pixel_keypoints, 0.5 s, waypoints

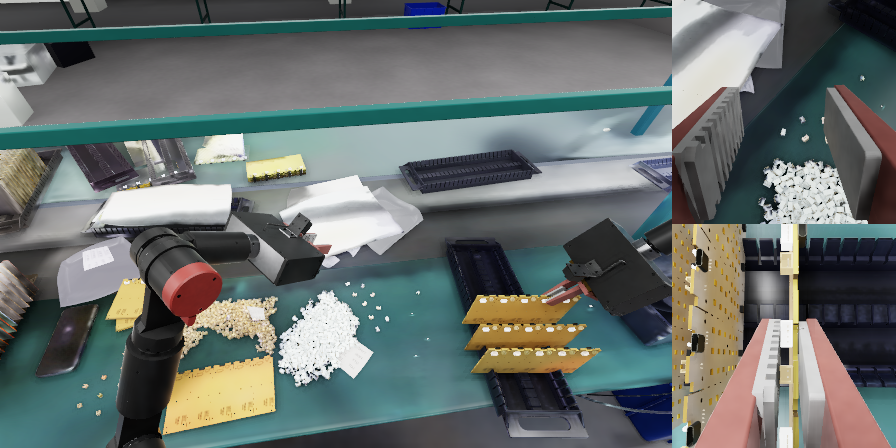R 419 142 619, -50 61 61, 0 -71 71, 6. L -35 37 599, 56 2 83, 72 49 -50, 32. Base. Head 0 45. Camera 685, 0 -71 -70

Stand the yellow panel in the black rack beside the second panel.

R778561504716616508712603501 B500500500 E500499
